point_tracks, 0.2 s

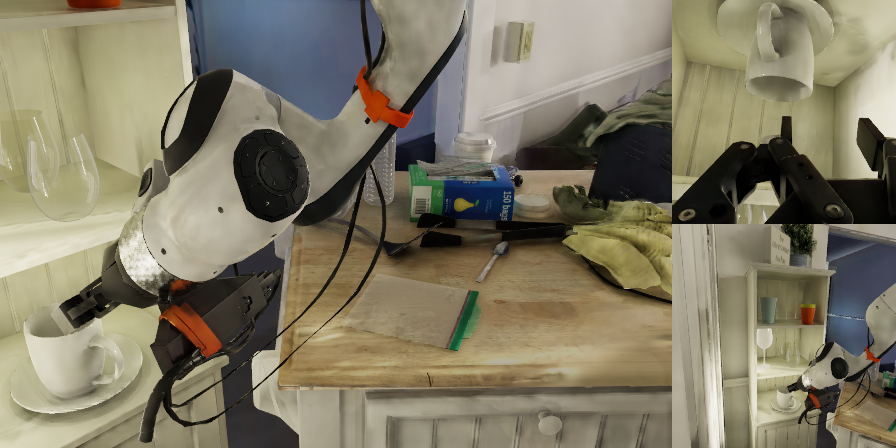R -274 92 682, -66 38 65, -51 41 -76, 52. Camera 479, 0 -92 -40
0: (138.3, 271.2, 0.605)
1: (114.8, 290.9, 0.710)
2: (62.2, 324.4, 0.655)

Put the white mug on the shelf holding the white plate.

0: (134.3, 271.3, 0.603)
1: (111.7, 289.5, 0.708)
2: (58.5, 323.1, 0.654)
